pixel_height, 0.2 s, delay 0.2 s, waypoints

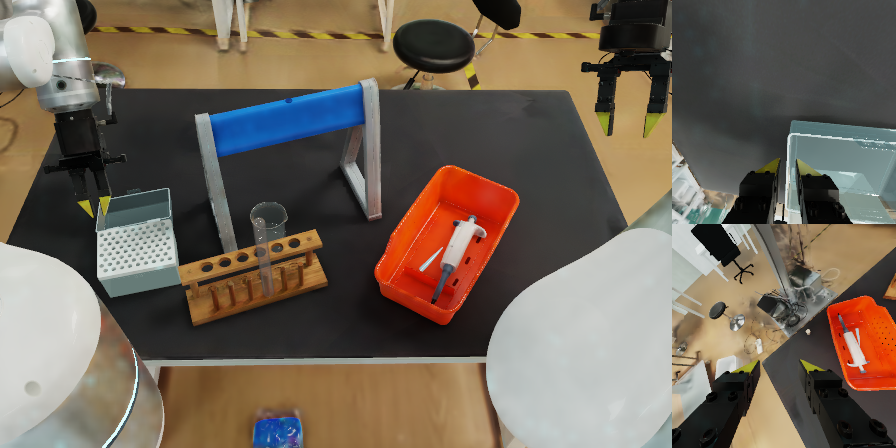R 420 533 609, 1 79 -61, -76 41 51, 46. L -428 809 685, 14 81 -57, 96 3 28, 14. Camera 856, 1 78 63, 100 -2 0

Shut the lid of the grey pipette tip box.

R627130323500500500501 L097210044500500500498
